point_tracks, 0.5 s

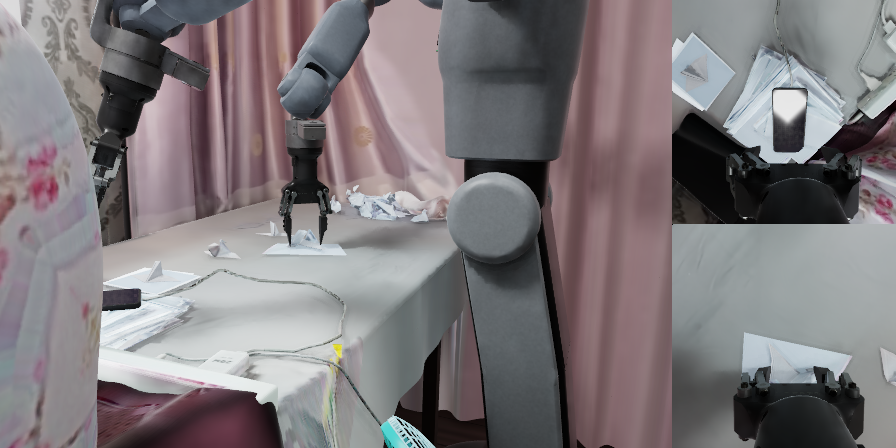R -62 35 1193, 0 98 19, -97 5 -25, 60. L -321 -2 758, -32 94 9, 31 19 -93, 88. Camera 294, 0 -98 -20
0: (305.2, 182.3, 1.170)
1: (324.9, 240.1, 1.203)
2: (286.0, 242.3, 1.183)
10: (113.7, 133.7, 0.748)
11: (82.7, 231.2, 0.708)
12: (90.2, 215.2, 0.809)

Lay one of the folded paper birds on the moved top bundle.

0: (304.7, 183.7, 1.172)
1: (323.8, 241.4, 1.205)
2: (286.3, 243.5, 1.185)
10: (113.9, 133.6, 0.748)
11: (83.0, 231.1, 0.708)
12: (90.5, 215.0, 0.809)
